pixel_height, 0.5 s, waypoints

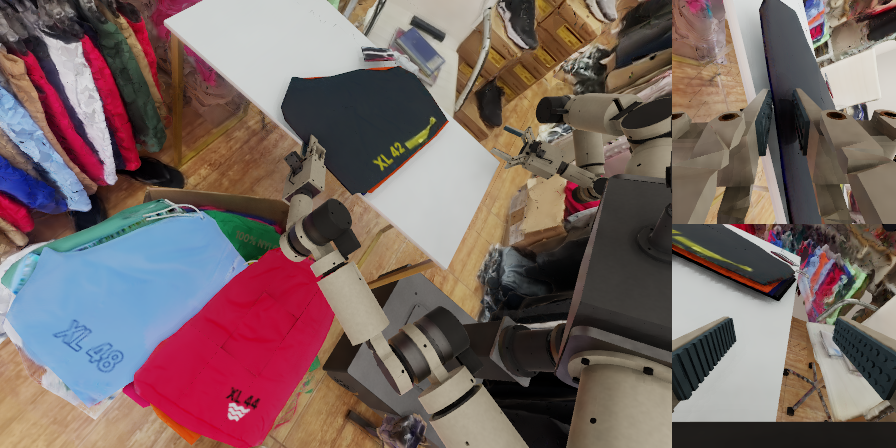R 784 629 600, -78 34 53, 43 -34 84, 76. L 208 667 457, 18 36 91, 45 -86 25, 16. Camera 914, 36 87 35, 92 -38 0

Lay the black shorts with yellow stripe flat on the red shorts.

L316146262514497475484
